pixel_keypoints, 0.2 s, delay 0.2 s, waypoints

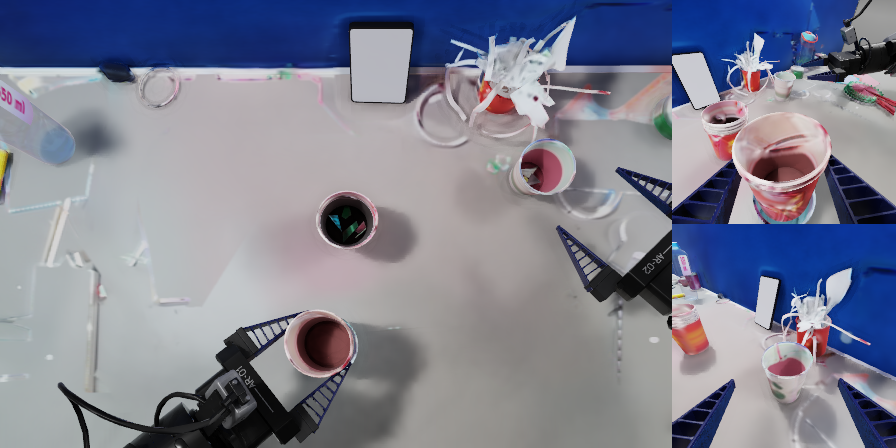R 313 -26 753, -67 -68 29, 73 -68 7, 103. L -14 133 700, 77 -58 26, 63 74 -23, 73. Camera 857, -1 -11 -99

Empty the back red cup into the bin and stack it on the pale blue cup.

R836572500719521500791415500 L405784505515727511466635502
